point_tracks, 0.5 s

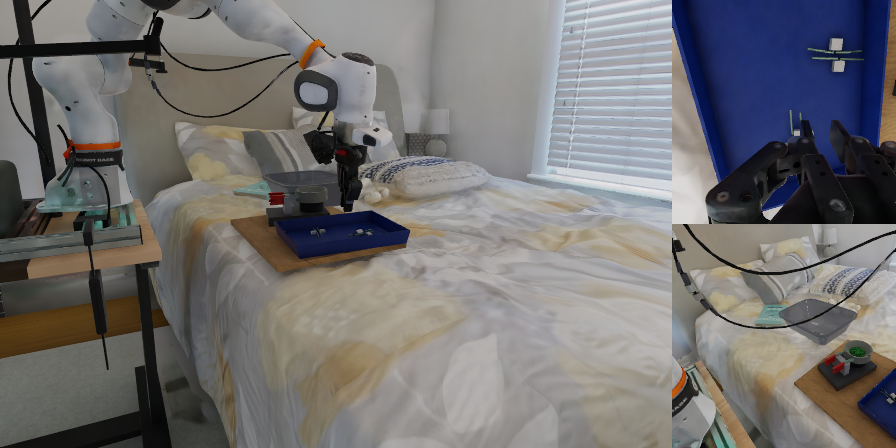R 26 -48 1081, -6 87 49, -25 -49 84, 24. Camera 344, 0 -97 -25
0: (350.4, 158.7, 1.022)
1: (349.0, 208.7, 1.062)
2: (344.3, 200.6, 1.099)

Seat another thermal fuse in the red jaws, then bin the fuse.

0: (361.0, 171.3, 1.026)
1: (360.1, 219.6, 1.073)
2: (354.0, 210.6, 1.108)
